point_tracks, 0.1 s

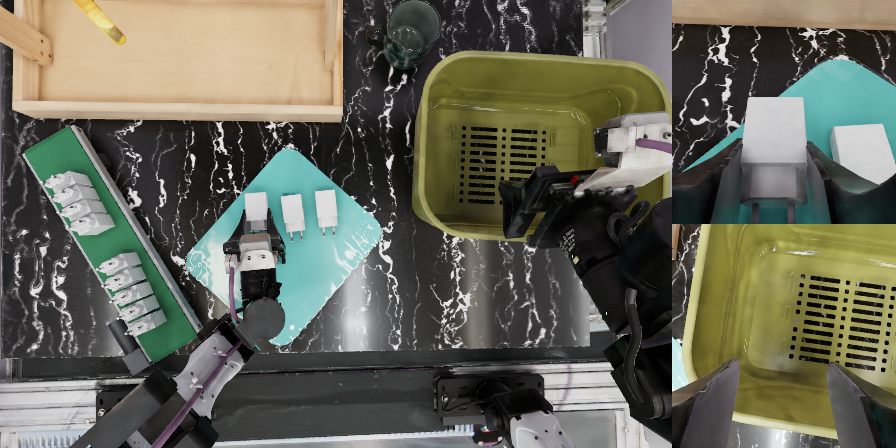R 236 -48 469, -10 -77 63, 99 -10 4, 57. L -138 -15 686, -10 -98 16, 99 -9 7, 36. Camera 741, 4 -1 -100
0: (582.8, 267.6, 0.393)
1: (501.3, 186.9, 0.468)
2: (563.4, 180.7, 0.471)
10: (262.0, 284.1, 0.666)
11: (273.3, 213.9, 0.688)
12: (241.1, 216.8, 0.684)

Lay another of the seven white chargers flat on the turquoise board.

0: (582.9, 267.5, 0.393)
1: (501.8, 186.7, 0.468)
2: (563.1, 180.7, 0.471)
10: (263.1, 284.7, 0.681)
11: (270.1, 215.9, 0.699)
12: (244.9, 218.4, 0.697)
